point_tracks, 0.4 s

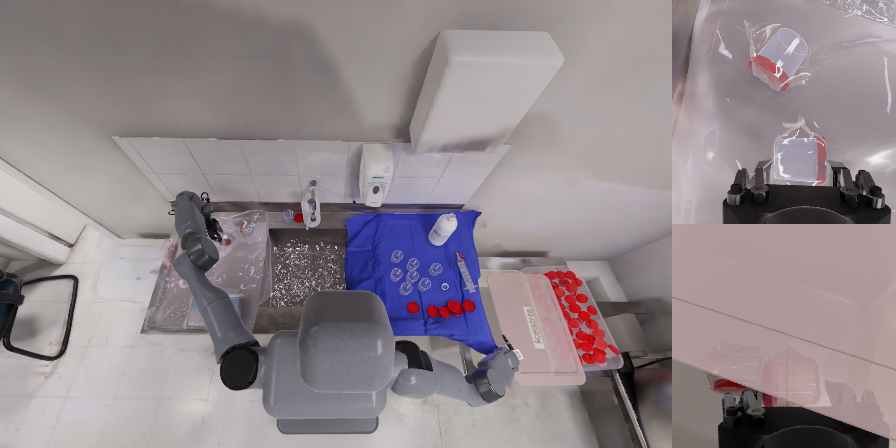R 809 666 1443, 34 32 88, 34 83 -43, 67. L -547 65 1374, 17 49 85, 31 80 -52, 54. Camera 1637, 2 -47 -88
0: (498.9, 357.2, 1.337)
1: (490.0, 346.2, 1.462)
2: (500.0, 363.8, 1.424)
10: (209.4, 225.3, 1.271)
11: (223.9, 243.7, 1.354)
12: (222.4, 231.2, 1.393)

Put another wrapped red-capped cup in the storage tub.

0: (498.5, 357.3, 1.321)
1: (489.8, 345.9, 1.446)
2: (499.8, 363.8, 1.408)
10: (208.5, 224.0, 1.262)
11: (223.1, 242.5, 1.345)
12: (221.7, 230.4, 1.383)
